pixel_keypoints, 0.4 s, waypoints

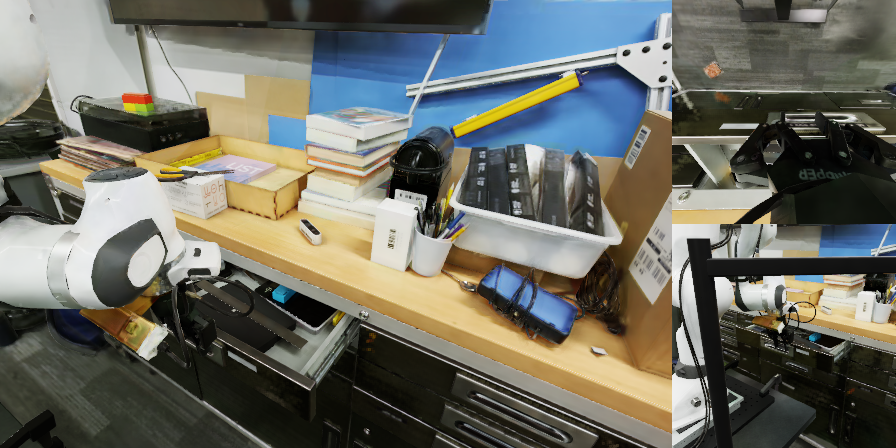R -262 219 608, 3 82 57, -87 -26 42, 53. Camera 732, 5 -88 -47

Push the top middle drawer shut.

R380572622408642621384623612
